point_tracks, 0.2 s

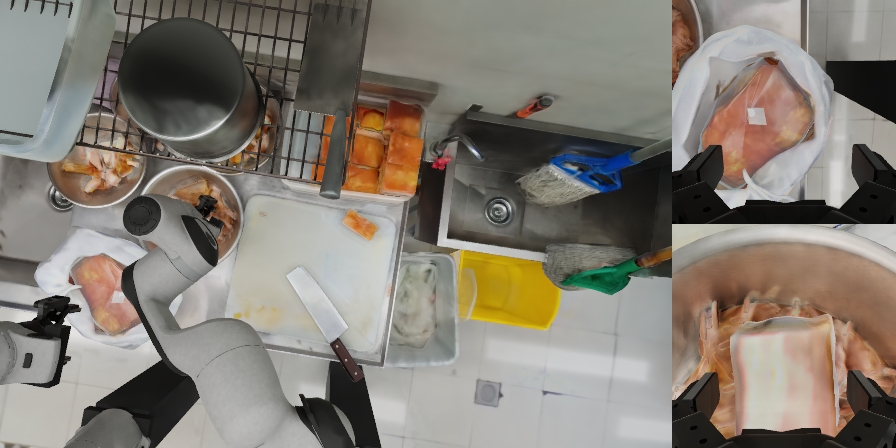R -329 3 1042, 0 5 100, -51 86 -4, 85. L -503 207 796, 0 10 100, -15 98 -10, 85. Camera 1118, 1 -6 -100
0: (185.4, 222.6, 0.922)
1: (214.0, 207.2, 1.044)
2: (191.6, 243.6, 1.039)
10: (22.5, 345.7, 0.677)
11: (63.6, 361.7, 0.791)
12: (75.4, 305.7, 0.801)

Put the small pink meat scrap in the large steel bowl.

0: (182.8, 222.5, 0.900)
1: (212.1, 206.8, 1.023)
2: (189.2, 244.0, 1.018)
